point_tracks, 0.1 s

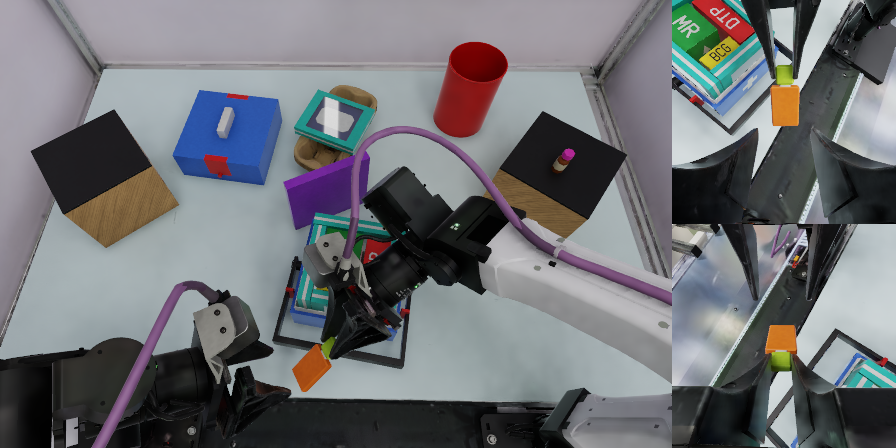R -5 148 524, -77 64 8, -46 -64 62, 21. L -77 174 500, 84 -8 54, 45 65 -61, 54. Camera 707, -1 -45 -89
0: (406.9, 282.4, 0.513)
1: (339.7, 356.1, 0.511)
2: (324.7, 329.3, 0.536)
10: (165.5, 400.8, 0.436)
11: (283.4, 398.0, 0.478)
12: (260.9, 344.3, 0.523)

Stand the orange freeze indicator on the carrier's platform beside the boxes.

0: (410.5, 278.1, 0.508)
1: (335.5, 343.3, 0.507)
2: (328.8, 330.4, 0.521)
10: (165.5, 400.8, 0.436)
11: (283.5, 398.2, 0.478)
12: (260.9, 344.1, 0.523)
